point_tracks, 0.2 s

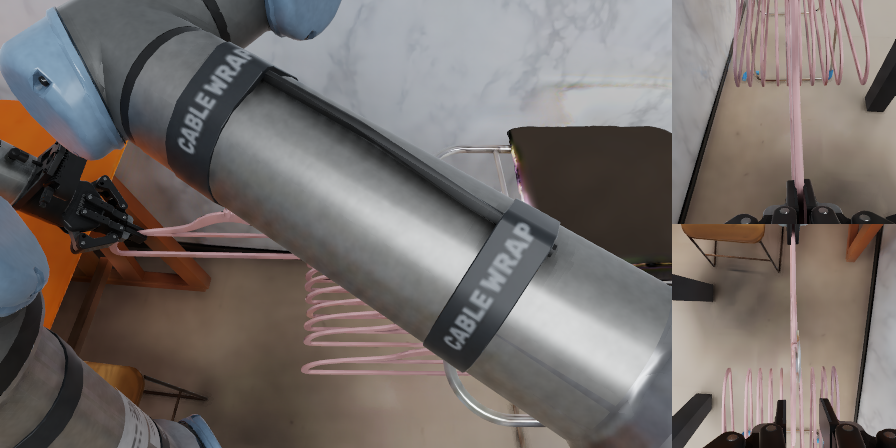R -132 -86 604, 0 55 84, 1 -84 55, 26. L -308 16 764, 64 43 64, -2 84 -55, 7. Camera 761, 0 -54 -84
0: (206.0, 75.5, 0.503)
1: (225.7, 168.3, 0.591)
2: (230.5, 139.7, 0.616)
10: (60.1, 198.9, 0.687)
11: (135.4, 241.8, 0.756)
12: (139.5, 227.2, 0.771)

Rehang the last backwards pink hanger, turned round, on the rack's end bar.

0: (203.4, 74.7, 0.504)
1: (223.2, 167.7, 0.592)
2: (228.3, 138.8, 0.617)
10: (60.6, 197.4, 0.690)
11: (136.1, 238.6, 0.761)
12: (139.2, 227.4, 0.772)
